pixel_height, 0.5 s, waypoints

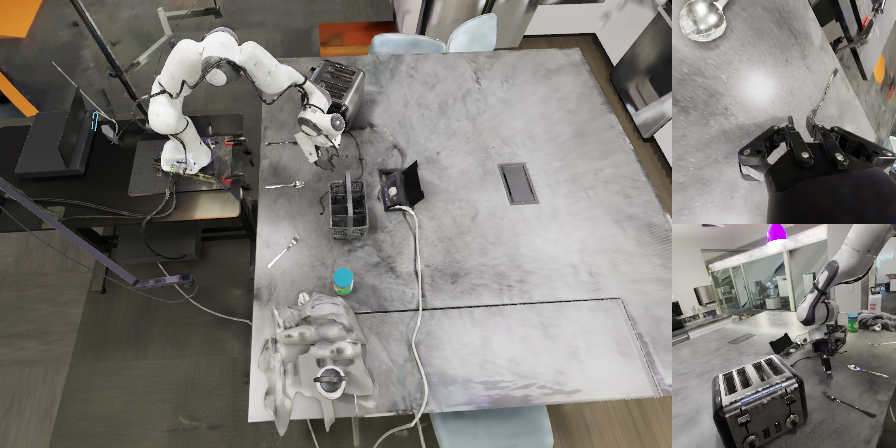R -140 1398 1110, -43 85 31, -52 -51 69, 29. Camera 1447, 0 89 45, 100 0 0

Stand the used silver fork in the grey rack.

R303172129470487485518
